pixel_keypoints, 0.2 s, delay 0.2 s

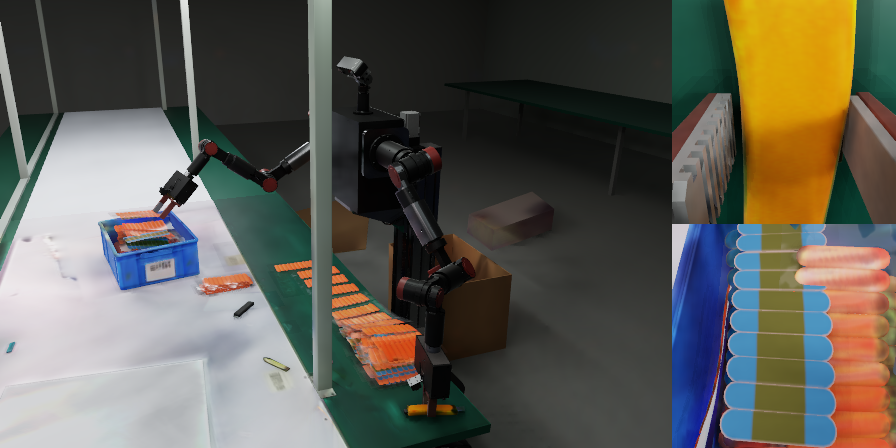R -630 -42 2117, -60 79 -12, -54 -29 79, 70. L 225 441 1430, -1 94 33, -15 -33 93, 33. Base. Head 0 48. Camera 925, 0 -94 -34

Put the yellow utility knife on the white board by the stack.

R345446501327490503321480499 L595695498591756488594763510 B500500500 E500499
